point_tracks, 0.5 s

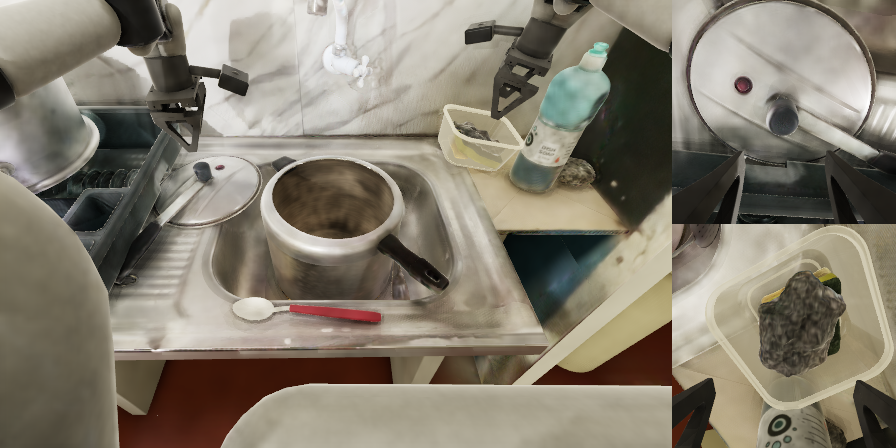R 300 -221 600, -15 62 77, 47 -64 61, 89. L -243 -147 562, -1 69 72, 17 71 -68, 52. Base. Camera 419, 0 -69 -72
0: (544.2, 30.7, 0.508)
1: (497.0, 114.9, 0.567)
2: (506.8, 89.9, 0.633)
10: (167.4, 63.1, 0.476)
11: (190.0, 148.7, 0.538)
12: (195.1, 126.2, 0.587)
base: (0.000, 0.000, 0.000)

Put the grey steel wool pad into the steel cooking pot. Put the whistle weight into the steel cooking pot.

0: (538.0, 34.6, 0.519)
1: (492.0, 116.7, 0.578)
2: (502.4, 91.6, 0.644)
10: (170.1, 73.1, 0.488)
11: (192.7, 155.5, 0.551)
12: (197.2, 132.5, 0.599)
base: (0.000, 0.000, 0.001)
